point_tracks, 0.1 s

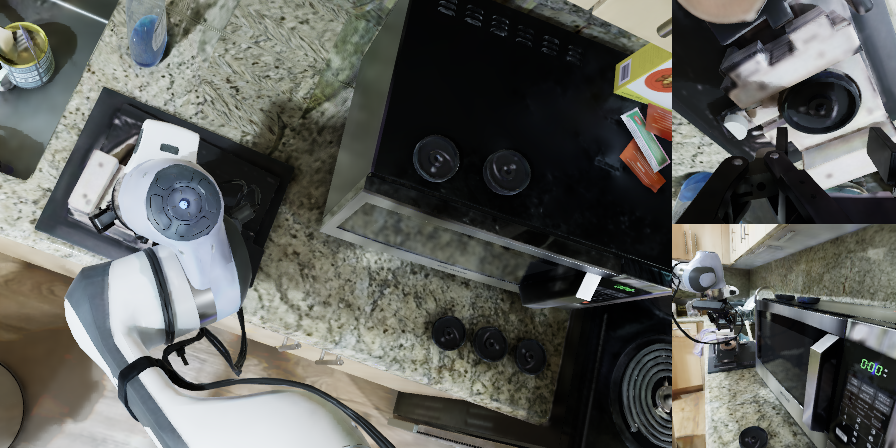R -286 -42 869, -43 -7 90, -78 54 -33, 60. Camera 1006, 24 -21 -95
0: (146.1, 197.3, 0.761)
1: (158.3, 179.9, 0.882)
2: (108.1, 209.6, 0.856)

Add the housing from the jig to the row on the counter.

0: (145.4, 197.5, 0.774)
1: (162.0, 177.4, 0.898)
2: (104.0, 211.8, 0.868)
